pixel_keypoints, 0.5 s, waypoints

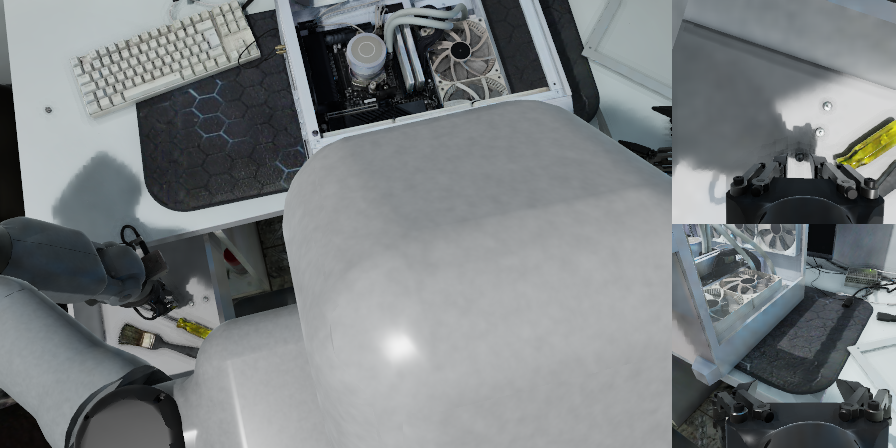R 518 -169 1000, -55 -42 72, 73 -67 16, 89. L -344 160 1228, 9 25 97, 54 80 -25, 26. Camera 1056, 0 -25 -97

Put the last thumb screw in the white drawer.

L313599488342627489331594490
